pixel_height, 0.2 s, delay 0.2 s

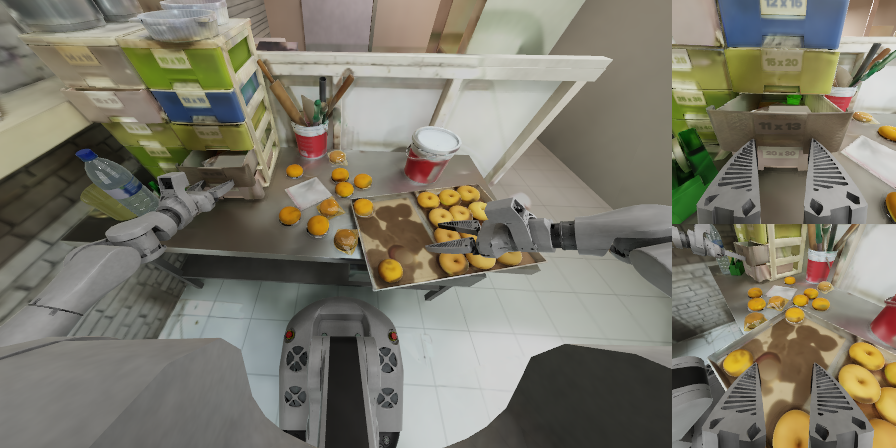R 312 490 312, -56 71 44, 61 0 79, 93. L -435 469 529, 0 35 94, 100 -1 1, 94. Base. Head 0 54. Camera 613, 0 81 59, 100 0 0

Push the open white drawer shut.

R437237123500500500501 L226173136499499499501 B500500500
